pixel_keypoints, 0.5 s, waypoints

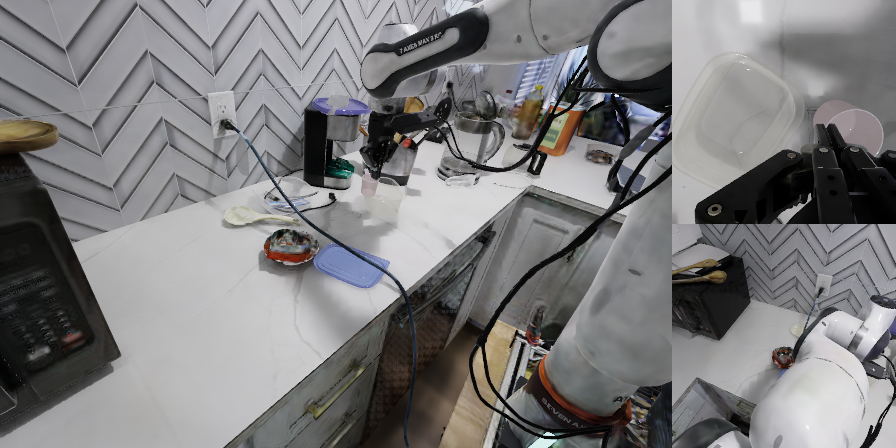R 108 -134 873, -6 84 54, -73 33 -60, 5. Camera 504, 7 -84 -55

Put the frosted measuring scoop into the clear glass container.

R561357571555418563552421569
